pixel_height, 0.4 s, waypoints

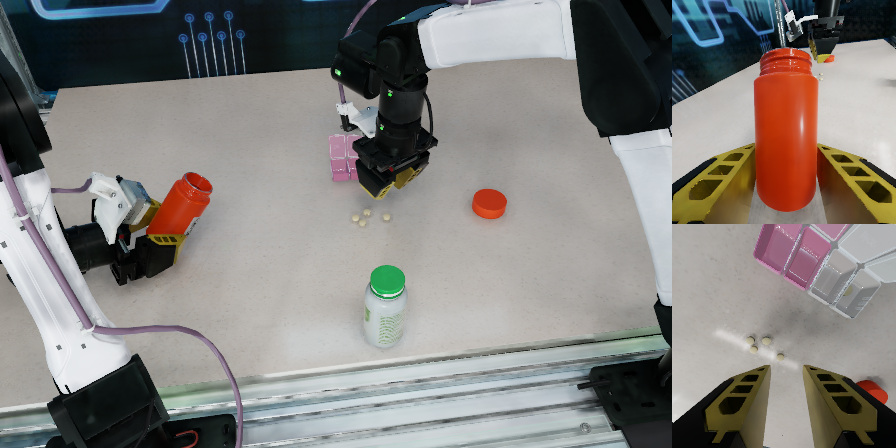R 75 567 653, -4 100 8, 81 -2 59, 31. L -231 568 573, 77 26 58, 56 16 -81, 52. Camera 620, 0 70 71, 100 1 0

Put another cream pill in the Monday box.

R391191056495497499501 L170227052500500500484
